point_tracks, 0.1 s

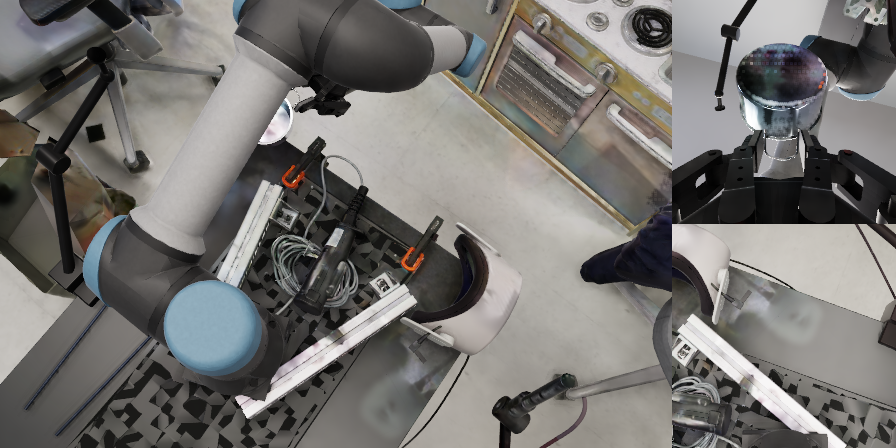R -69 -220 1069, -60 44 -67, 64 77 -8, 32. Camera 1073, 0 -32 -95
0: (338.0, 76.4, 1.149)
1: (286.5, 84.5, 1.071)
2: (305.7, 107.1, 1.067)

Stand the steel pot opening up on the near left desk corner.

0: (307.3, 81.9, 1.195)
1: (266.7, 91.7, 1.103)
2: (274.9, 98.7, 1.100)
